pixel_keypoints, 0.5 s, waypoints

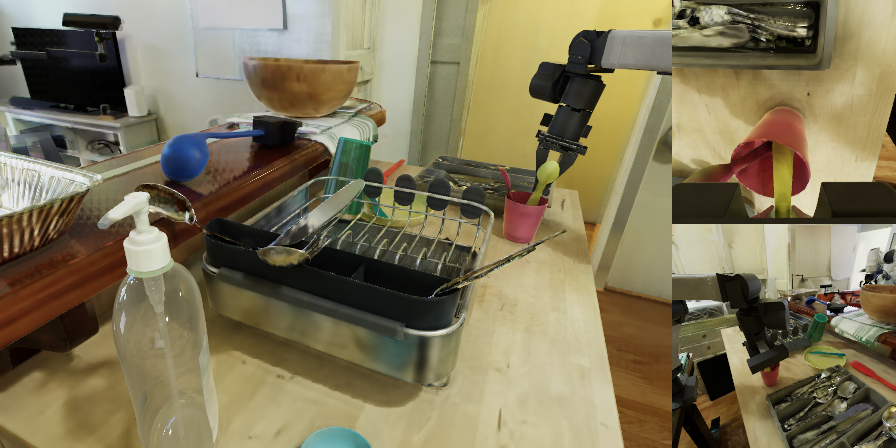R 374 -68 759, -24 89 39, 86 38 -34, 13. Camera 380, 2 -90 -44

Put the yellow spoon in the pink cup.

R733348500688437503718452494
